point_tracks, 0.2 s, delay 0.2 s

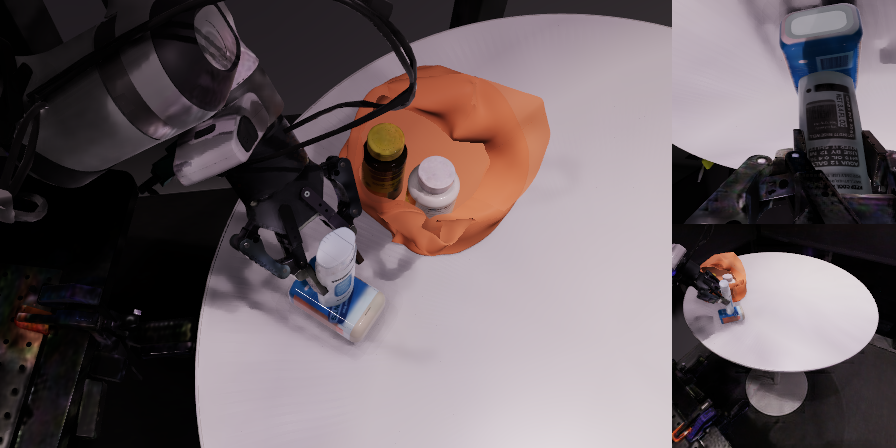R -2 44 752, 48 76 43, 73 -62 28, 44. Camera 801, 0 -41 -91
0: (271.4, 173.0, 0.700)
1: (310.4, 289.3, 0.743)
2: (357.5, 248.3, 0.760)

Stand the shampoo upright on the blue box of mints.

0: (270.2, 173.9, 0.699)
1: (297.1, 300.0, 0.738)
2: (366.2, 240.1, 0.765)
